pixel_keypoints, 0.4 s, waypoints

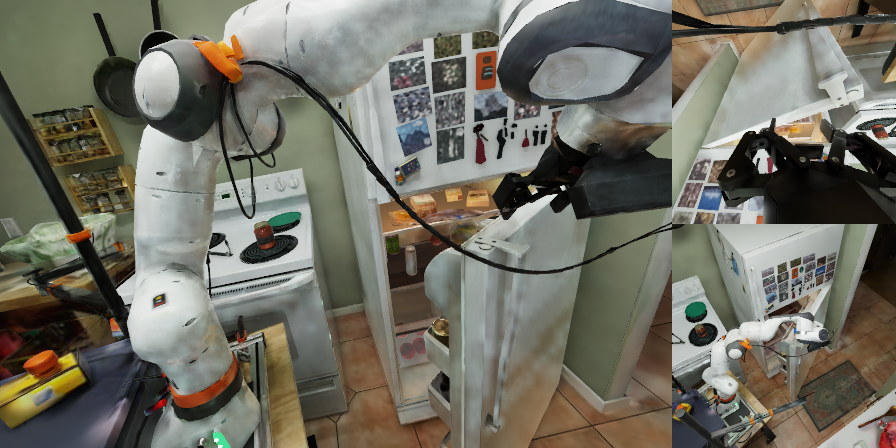R 336 -22 441, 17 50 85, -98 14 12, 79. Camera 439, -16 -92 -36

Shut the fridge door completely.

R774474547748518549693529542
